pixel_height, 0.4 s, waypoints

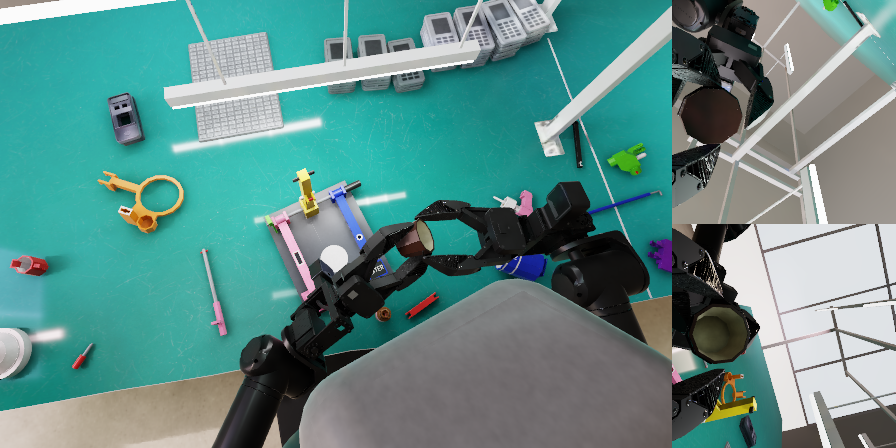R 140 613 150, -99 -9 -5, -7 23 97, 71. L 139 614 151, 73 -31 61, -63 -65 42, 57. Camera 861, 0 96 27, 100 0 0

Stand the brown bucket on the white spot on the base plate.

R414238249500500500501 L420237247500500500459
